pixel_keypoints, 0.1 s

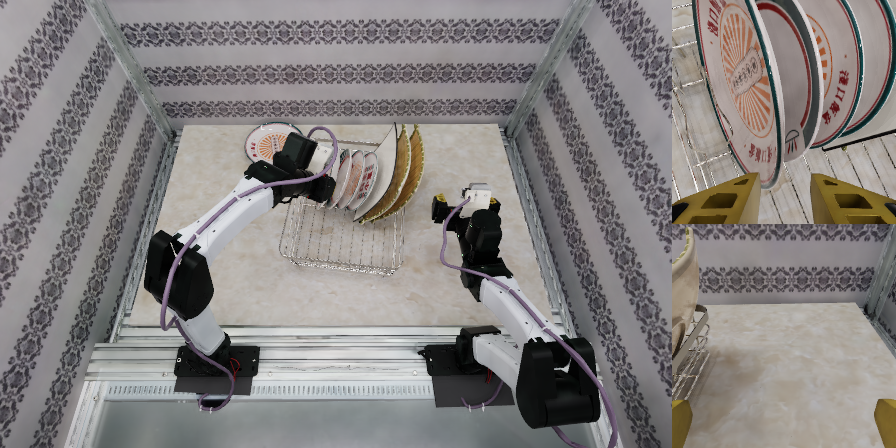R 313 -63 917, 8 -72 69, 100 4 -7, 93. L -31 -97 931, 42 -4 91, 85 35 -38, 23. Camera 956, -1 -50 -87

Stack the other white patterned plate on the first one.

R634516500601461500651464500 L467431503497437503485431500
